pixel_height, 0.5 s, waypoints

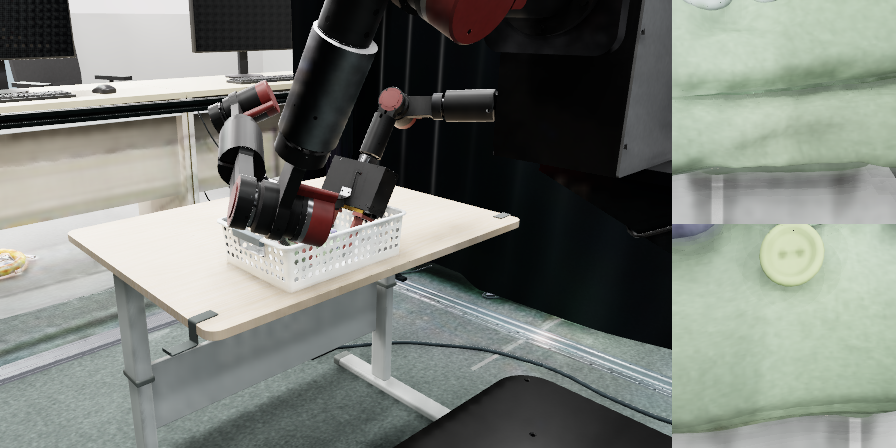R -1 398 1095, -37 87 -33, -67 -1 74, 55. L -68 395 1035, 37 86 34, 67 0 -74, 60. Camera 420, 0 32 95, 100 0 0

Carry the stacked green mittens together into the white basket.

R336241022500500500515 L299251024500500500510
